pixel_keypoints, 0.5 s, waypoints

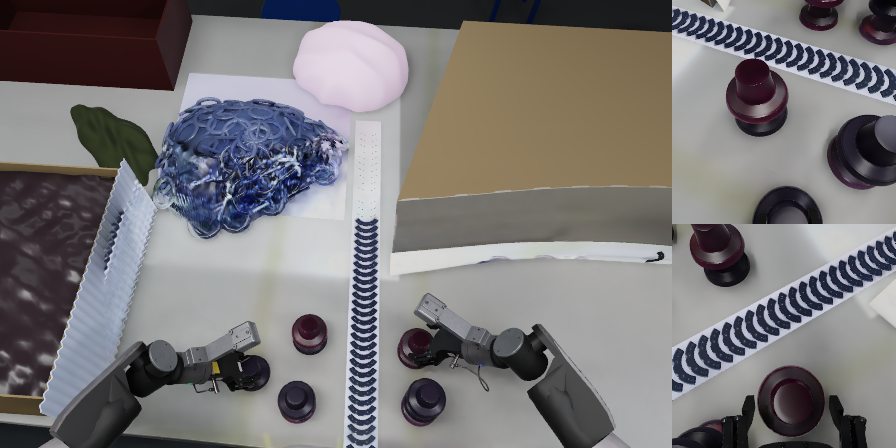R 184 245 1157, -49 11 87, 56 -72 41, 70. L -182 305 1171, 52 22 82, 36 82 -45, 40. Camera 1222, 2 -49 -87

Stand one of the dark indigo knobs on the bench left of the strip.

R623679508578688514591659500 L375715505421746499409687510
